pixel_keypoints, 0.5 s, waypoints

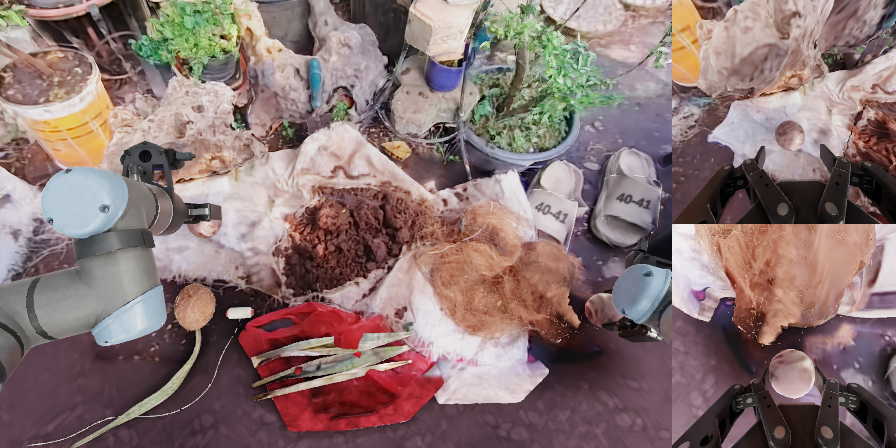R 548 173 730, -14 40 91, 38 -82 42, 68. L -278 -14 691, -4 3 100, 100 -4 4, 83. Camera 761, 2 -45 -89

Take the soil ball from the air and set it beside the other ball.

R836605476775642491777609468 L326476490387485487330487497
